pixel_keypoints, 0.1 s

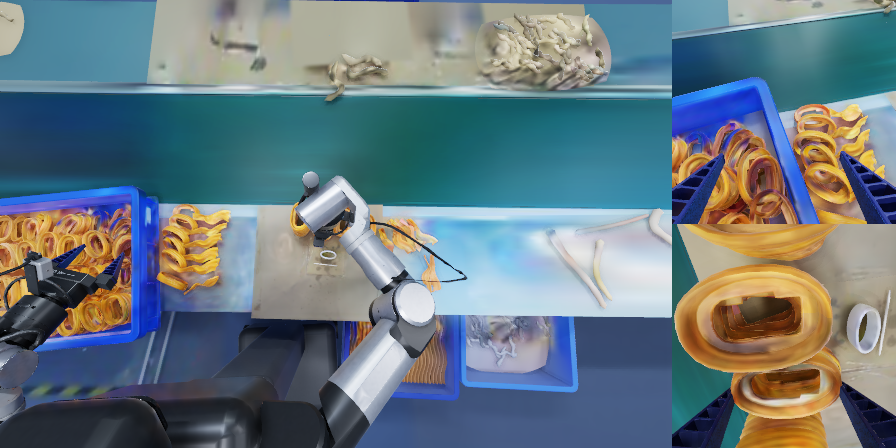R -39 -2 903, 0 15 99, -15 98 -15, 89. L -595 70 750, 18 -71 68, 98 21 -4, 103. Camera 970, 0 -15 -99

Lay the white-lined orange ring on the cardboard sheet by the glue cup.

R484486468489473472484521473
